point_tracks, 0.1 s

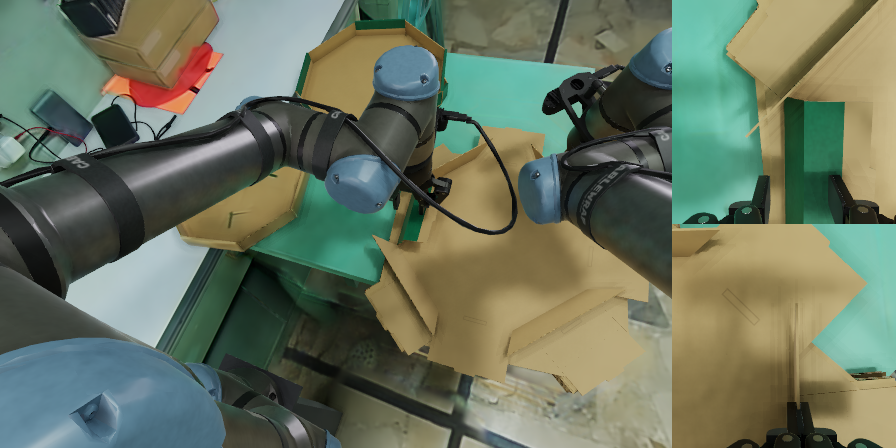R 400 -90 736, 9 27 96, 89 -46 4, 2. L 133 -34 743, 18 44 88, 93 21 -30, 42. Camera 751, -18 -44 -88
0: (593.2, 143.3, 0.621)
1: (554.0, 176.7, 0.736)
2: (564.5, 171.2, 0.737)
10: (407.2, 167.7, 0.638)
11: (426.3, 208.3, 0.734)
12: (392.7, 201.6, 0.753)

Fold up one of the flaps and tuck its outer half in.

0: (593.2, 143.4, 0.621)
1: (554.5, 176.5, 0.736)
2: (564.1, 171.4, 0.737)
10: (404.9, 170.2, 0.645)
11: (424.1, 210.2, 0.741)
12: (390.6, 203.5, 0.760)
